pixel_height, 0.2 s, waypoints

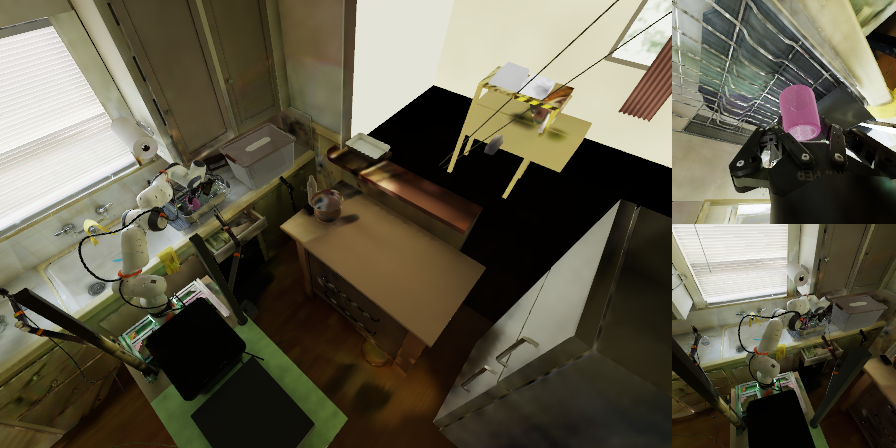R -970 1499 1464, -44 90 0, -1 0 -100, 62. Camera 1649, 0 77 64, 100 0 0

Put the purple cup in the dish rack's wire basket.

R192200146500500499459
